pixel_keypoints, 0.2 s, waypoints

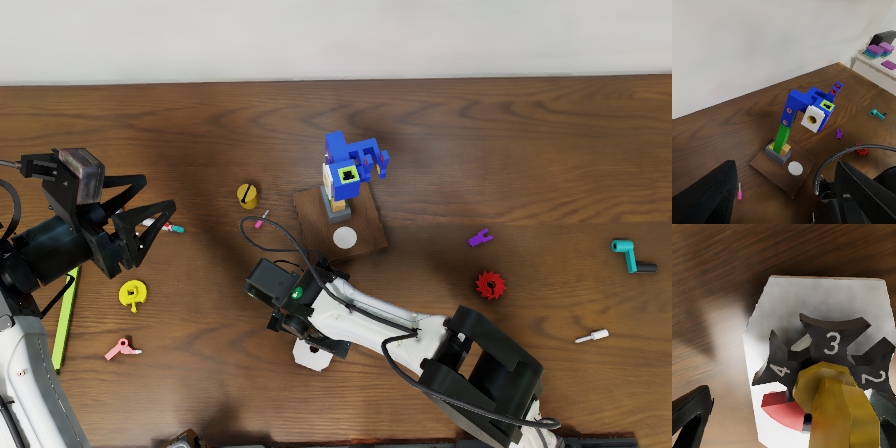R -39 184 898, -4 35 94, 93 35 -9, 88. L -212 -32 593, 68 -51 54, 73 53 -42, 54. Camera 932, 0 -38 -93

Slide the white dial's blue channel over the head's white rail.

R481638494453640496514675492 L216541500337485498298434501
